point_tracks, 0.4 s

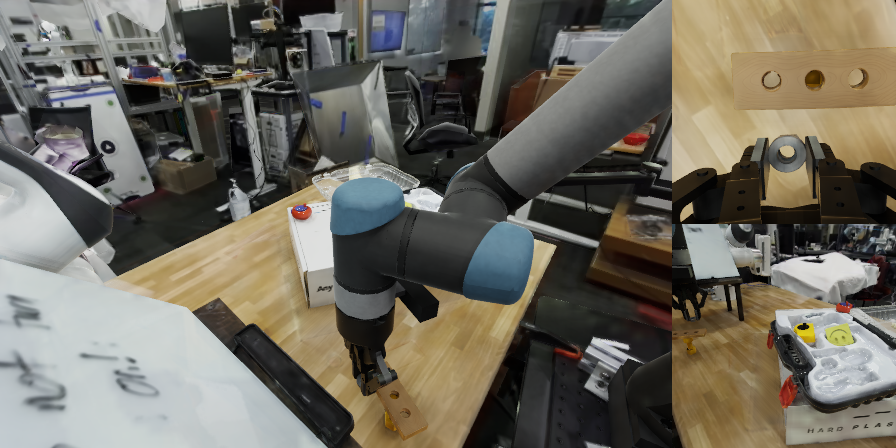R 42 225 481, 4 86 50, 39 45 -80, 22. Camera 559, -4 -86 -50
0: (364.8, 317.5, 0.420)
1: (358.0, 364.3, 0.498)
2: (370.9, 387.8, 0.464)

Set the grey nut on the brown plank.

0: (383.0, 322.1, 0.403)
1: (376.6, 375.9, 0.472)
2: (383.5, 387.7, 0.456)
